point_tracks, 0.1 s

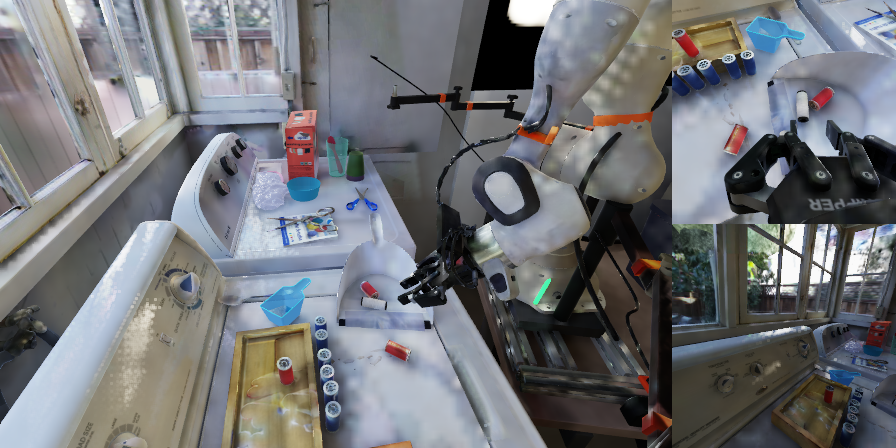R 145 141 691, -69 49 54, 25 -53 81, 44. Camera 558, 0 -84 -54
0: (455.6, 267.3, 0.627)
1: (403.8, 302.6, 0.666)
2: (406.3, 281.3, 0.717)

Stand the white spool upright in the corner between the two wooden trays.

0: (450.5, 268.4, 0.630)
1: (399.8, 304.3, 0.667)
2: (402.2, 283.1, 0.719)
